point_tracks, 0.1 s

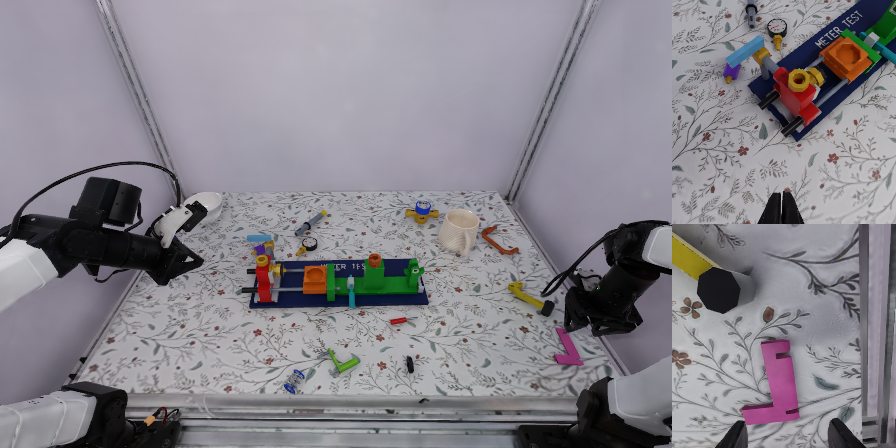R 510 216 663, 2 75 66, 98 12 -16, 46. L -273 73 626, 45 23 86, 75 41 -51, 0. Camera 660, -2 -77 -64
0: (614.6, 293.1, 0.583)
1: (564.8, 325.5, 0.668)
2: (600.2, 330.9, 0.658)
10: (135.5, 251.6, 0.523)
11: (199.2, 263.8, 0.621)
12: (193.7, 259.0, 0.631)

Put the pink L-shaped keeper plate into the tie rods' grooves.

0: (614.9, 294.6, 0.583)
1: (566.1, 328.3, 0.666)
2: (601.9, 333.6, 0.655)
